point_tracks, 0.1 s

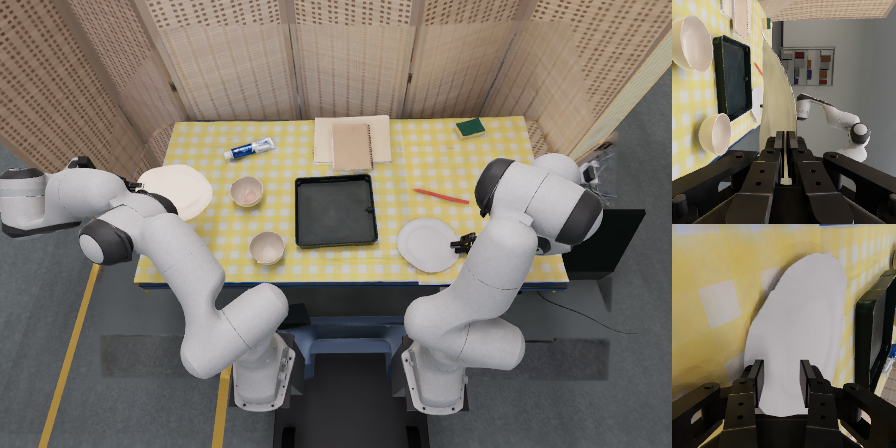R 405 78 1309, -75 12 65, -61 -50 -61, 30. L -576 -106 1147, 99 -2 14, 12 -47 -87, 3. Camera 1233, -2 -46 -89
0: (494.7, 244.5, 1.231)
1: (461.2, 250.9, 1.324)
2: (454.9, 243.9, 1.294)
10: (93.3, 187.8, 1.129)
11: (136.5, 185.2, 1.137)
12: (139.1, 189.6, 1.157)

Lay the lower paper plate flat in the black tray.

0: (493.2, 245.6, 1.232)
1: (459.9, 251.9, 1.326)
2: (453.5, 245.0, 1.295)
10: (93.2, 187.9, 1.129)
11: (136.7, 185.5, 1.138)
12: (138.9, 189.3, 1.155)
